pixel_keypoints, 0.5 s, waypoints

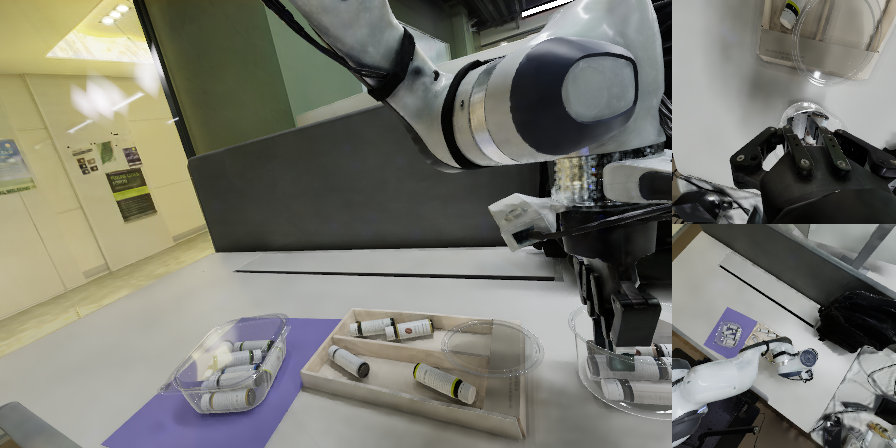R 302 137 355, 20 97 17, 34 -23 91, 28. Camera 341, -22 -94 -24

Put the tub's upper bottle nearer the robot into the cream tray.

R773555505790733501769687512
